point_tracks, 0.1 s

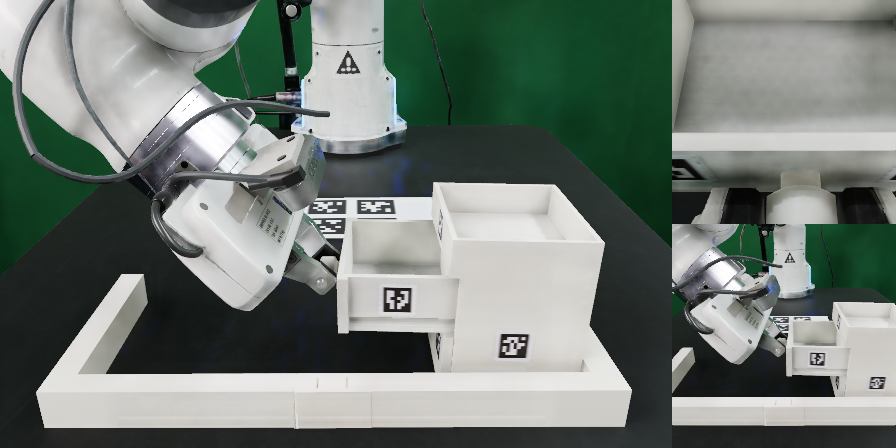R -11 32 494, 74 64 21, -8 39 -92, 18. Camera 296, -2 -92 -39
0: (199.3, 162.1, 0.468)
1: (323.9, 254.6, 0.511)
2: (318.9, 277.0, 0.476)

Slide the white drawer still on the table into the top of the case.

0: (206.8, 167.5, 0.457)
1: (331.3, 264.8, 0.497)
2: (330.6, 276.9, 0.478)
